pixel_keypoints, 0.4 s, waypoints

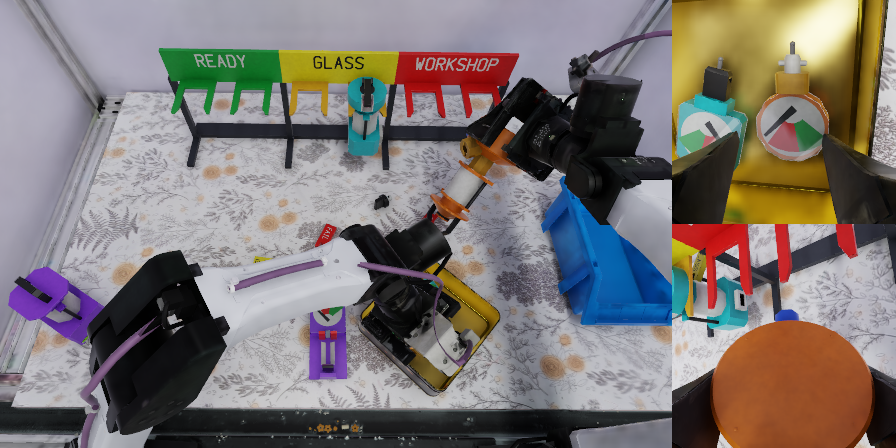R 254 -137 659, -22 -49 84, 83 36 42, 87. L 121 166 674, 46 65 60, -72 68 -18, 65. Camera 708, 1 -50 -87

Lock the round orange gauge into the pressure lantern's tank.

R703416501643359514670386488 L543590496553680498590621498
